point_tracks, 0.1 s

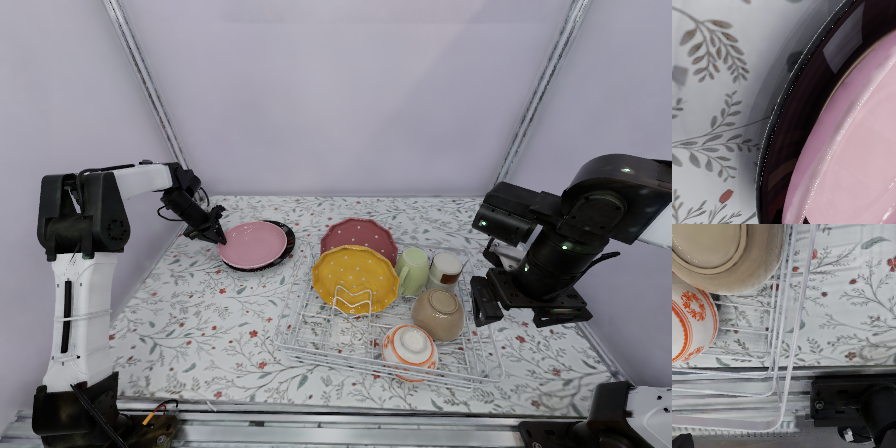R 279 154 416, 2 77 64, 100 0 -3, 94. L -341 51 773, 45 68 57, 89 -37 -25, 4. Camera 579, -1 -77 -64
0: (545.9, 270.7, 0.339)
1: (473.2, 319.2, 0.418)
2: (545.1, 319.9, 0.414)
10: (191.2, 212.7, 0.704)
11: (225.3, 239.7, 0.770)
12: (219.0, 242.5, 0.776)

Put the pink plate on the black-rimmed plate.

0: (546.0, 270.6, 0.339)
1: (473.2, 319.1, 0.418)
2: (545.2, 319.8, 0.414)
10: (191.4, 211.3, 0.699)
11: (227.8, 237.1, 0.762)
12: (222.9, 240.0, 0.768)
